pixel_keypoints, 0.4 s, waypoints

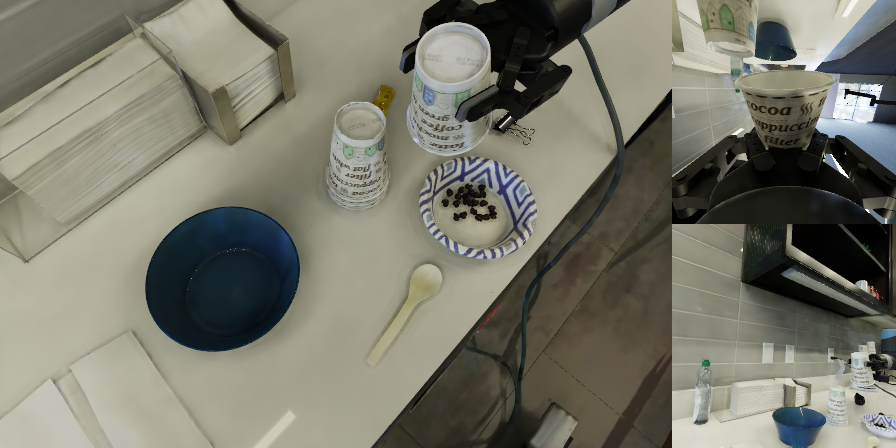R 93 -125 396, -79 56 -25, 62 72 -32, 63. Camera 548, -2 -45 -89

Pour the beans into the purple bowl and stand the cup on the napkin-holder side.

R654196525536246522593324525
